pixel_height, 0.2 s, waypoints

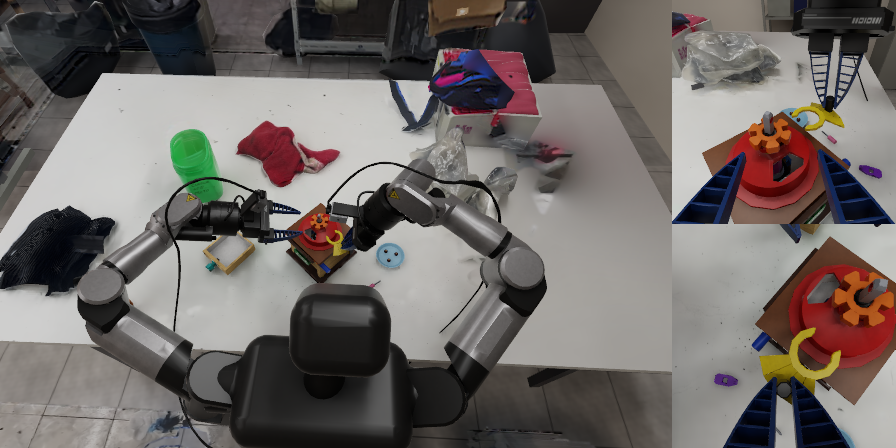R 24 865 507, -48 87 2, 9 2 100, 12. L -109 844 561, 95 28 11, 12 -3 -99, 61. Camera 1051, 0 83 55, 100 0 0

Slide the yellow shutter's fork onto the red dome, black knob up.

R345242188501498500488 L296224206500498498501
